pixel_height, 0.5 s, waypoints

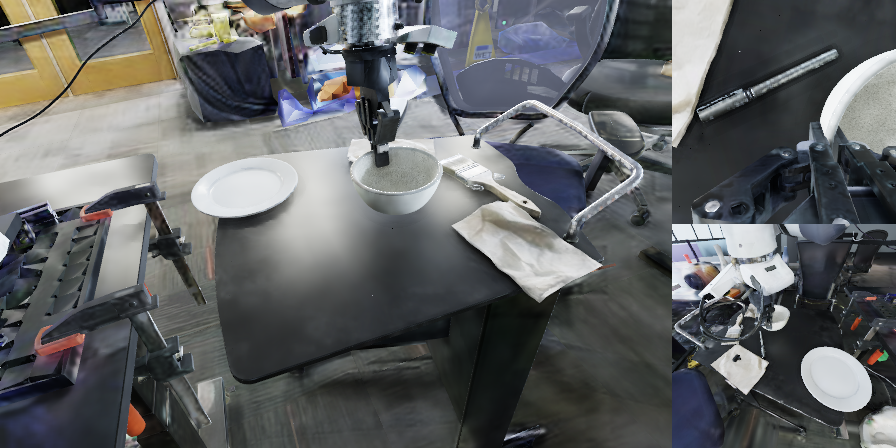R 42 315 560, 6 98 -18, 27 -19 -94, 8. Camera 388, -6 62 78, 100 9 0

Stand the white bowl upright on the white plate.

R369144098497500501492
